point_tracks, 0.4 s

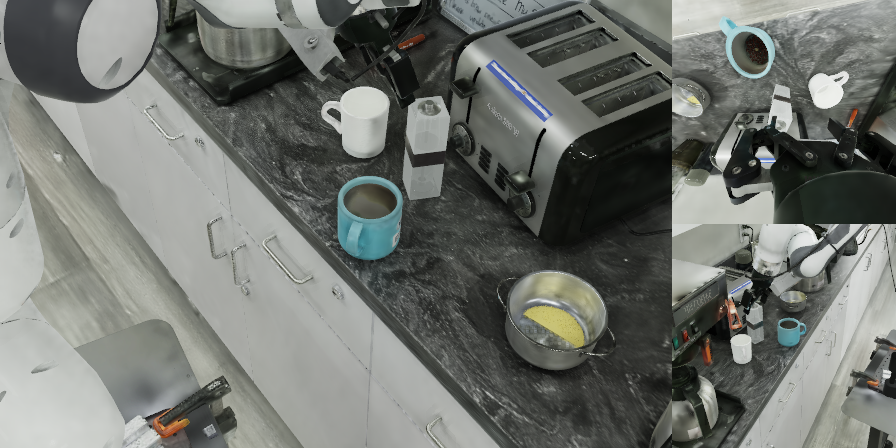R 71 -185 1124, 28 52 81, -45 -67 59, 88. Camera 888, 0 -67 -74
0: (367.2, 18.9, 1.027)
1: (410.7, 108.2, 1.092)
2: (370.8, 60.9, 1.155)

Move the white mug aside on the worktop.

0: (348.3, 12.9, 1.078)
1: (386.3, 102.1, 1.140)
2: (352.1, 56.7, 1.206)
